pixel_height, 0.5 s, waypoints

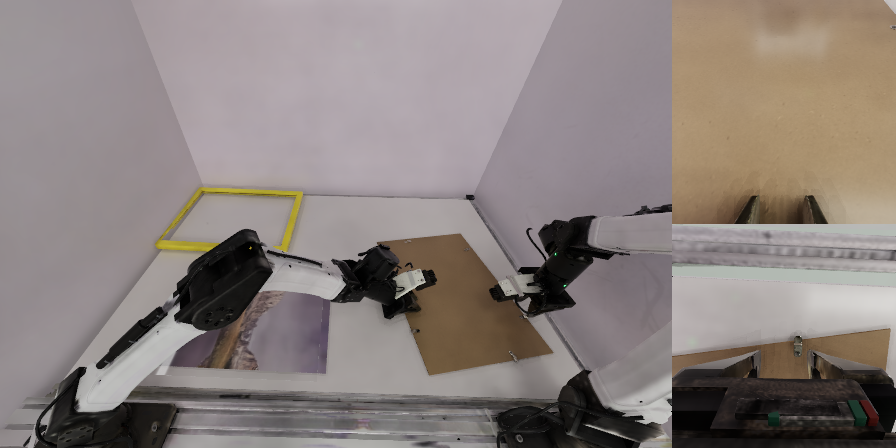R 487 556 336, 0 100 -1, 2 -1 -100, 39. L 213 575 351, 82 57 5, 5 1 -100, 26. Camera 590, 1 66 76, 100 -1 0

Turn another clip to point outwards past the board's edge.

R503273053500606501501 L414304014500500500499
